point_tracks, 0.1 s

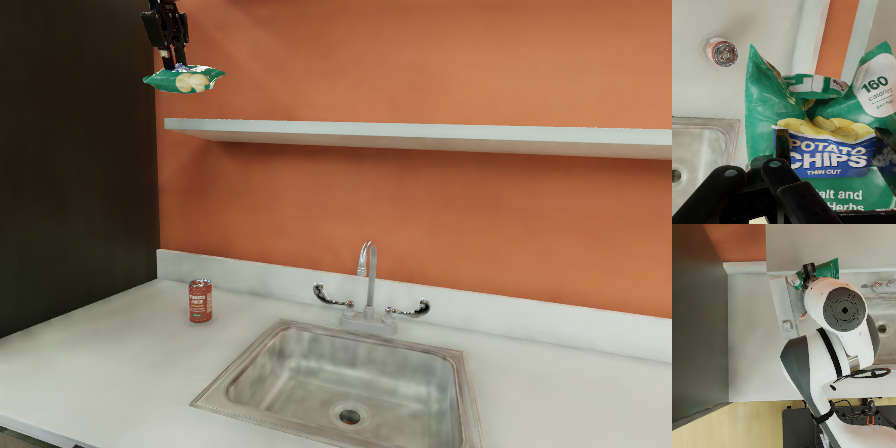R -348 -348 732, -3 85 53, 7 -53 85, 51. Camera 411, 5 -99 -16
0: (161.9, -3.2, 0.668)
1: (167.4, 65.5, 0.702)
2: (183.0, 61.4, 0.762)

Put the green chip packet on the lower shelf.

0: (183.2, 2.9, 0.708)
1: (187.1, 67.7, 0.743)
2: (201.9, 63.5, 0.802)
